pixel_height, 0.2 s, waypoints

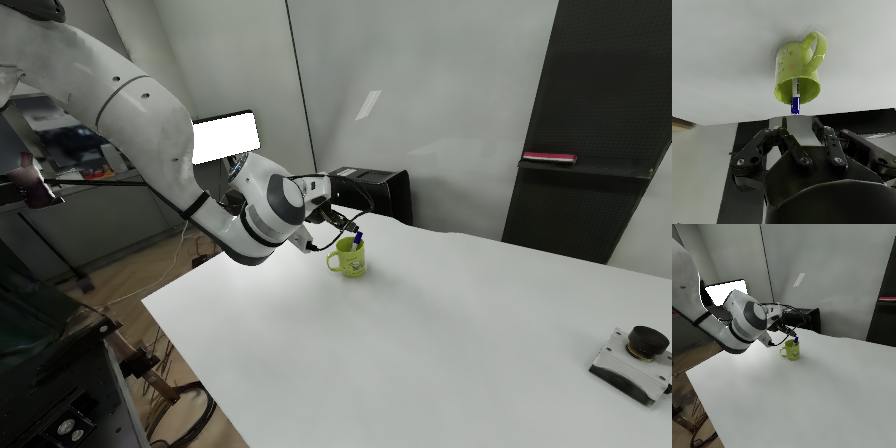R -12 353 603, 56 71 43, -60 -1 80, 49. Camera 508, -7 49 87, 99 14 0

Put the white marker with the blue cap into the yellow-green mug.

R338212212498499500499
